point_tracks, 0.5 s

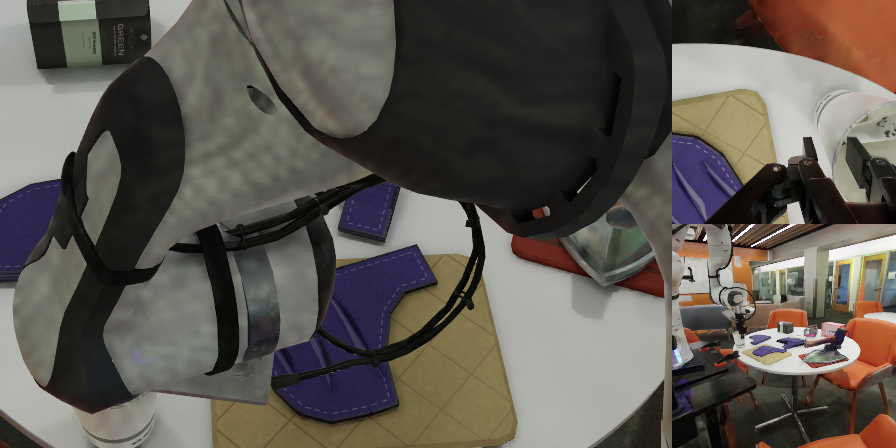R -147 123 874, -20 60 78, -98 -15 -13, 30. Camera 871, 8 -61 -79
0: (169.4, 294.3, 0.781)
1: (188.7, 376.9, 0.878)
2: (128.5, 369.0, 0.871)

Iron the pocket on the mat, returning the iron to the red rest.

0: (171.8, 248.8, 0.739)
1: (191.8, 340.7, 0.836)
2: (128.5, 332.1, 0.829)
